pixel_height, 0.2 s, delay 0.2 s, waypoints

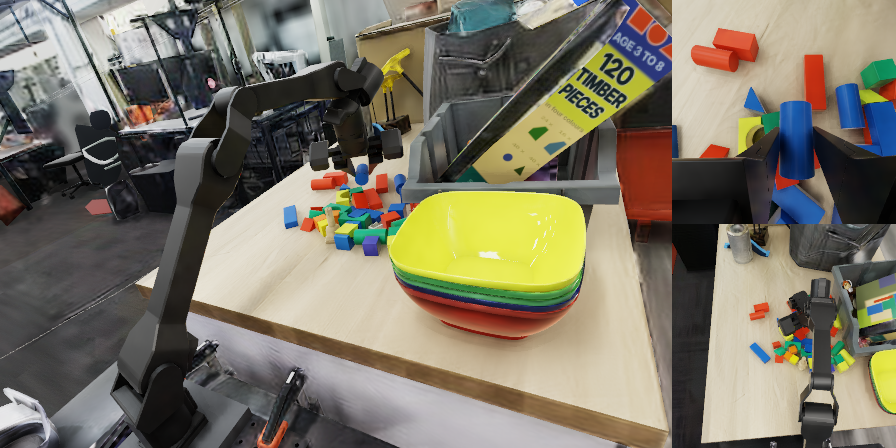R -3 274 750, 4 84 53, 100 2 -9, 25. Camera 353, -10 46 88, 98 21 0

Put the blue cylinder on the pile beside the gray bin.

R364173074500500500491
